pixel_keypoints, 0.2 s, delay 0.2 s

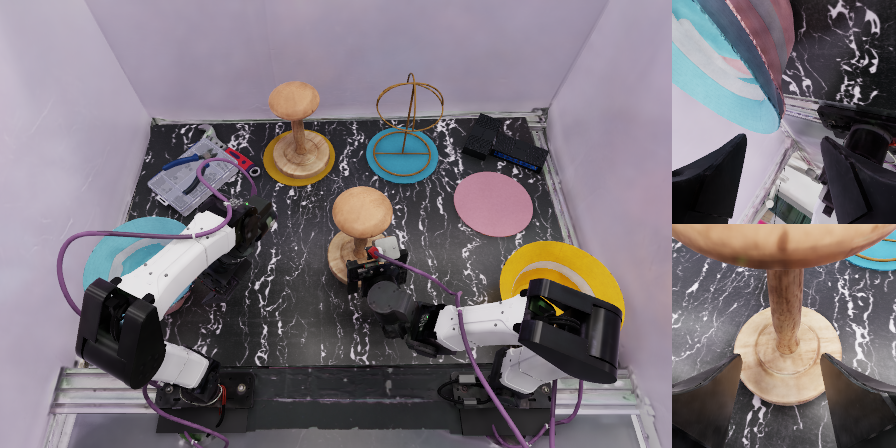R 67 75 931, -25 -72 65, 97 -22 13, 70. L -284 125 870, -55 38 75, 75 63 23, 64. Camera 958, -2 -50 -86

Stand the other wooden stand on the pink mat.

R550624502512560503552546502 L379566501376614501340574499
